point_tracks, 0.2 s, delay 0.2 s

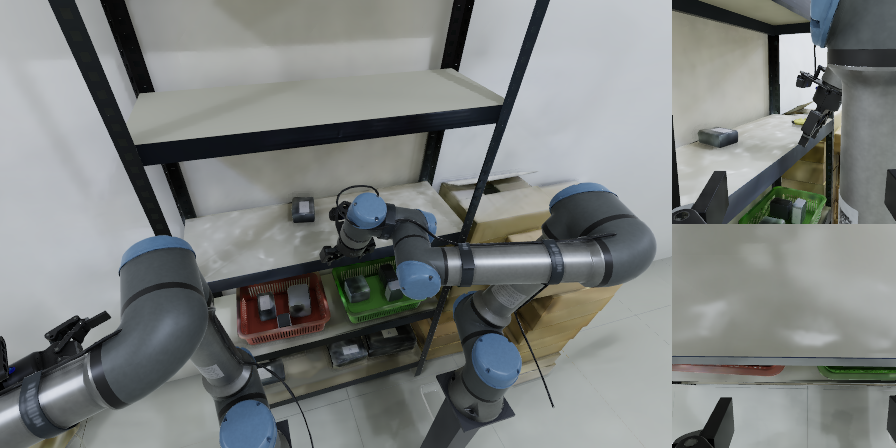R 22 102 981, -15 43 89, 95 -17 24, 87. L -424 203 651, 77 -46 44, 64 50 -58, 88. Camera 729, 1 -76 -65
0: (351.4, 243.6, 0.874)
1: (325.8, 262.9, 0.968)
2: (360.8, 255.6, 0.994)
10: (43.9, 370.4, 0.598)
11: (123.2, 349.5, 0.620)
12: (108.7, 311.4, 0.683)

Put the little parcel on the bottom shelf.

0: (321.8, 214.8, 0.904)
1: (301.4, 227.1, 1.012)
2: (337.0, 224.5, 1.026)
10: (44.0, 370.6, 0.598)
11: (123.2, 349.6, 0.620)
12: (108.6, 311.5, 0.683)
